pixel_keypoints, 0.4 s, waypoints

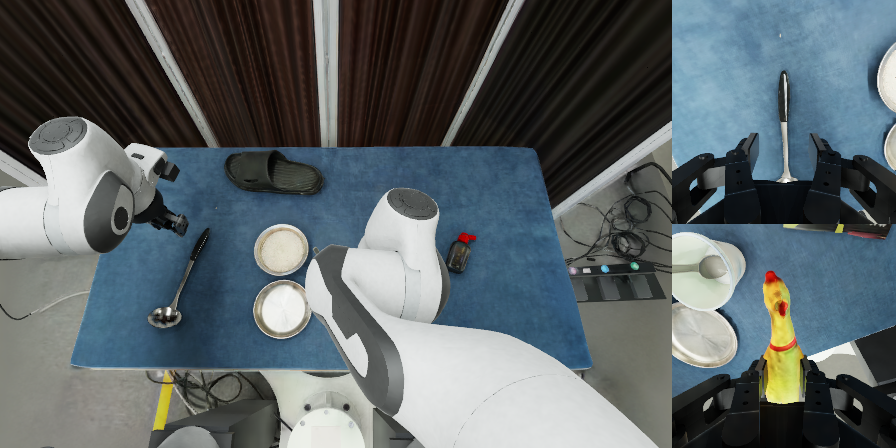R 41 169 734, -18 60 78, 88 44 -14, 26. L -352 6 767, 0 36 93, 95 29 -11, 45. Camera 893, 0 -37 -93

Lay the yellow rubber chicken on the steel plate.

R497565420490615427500617435 L306468500349512500319496501
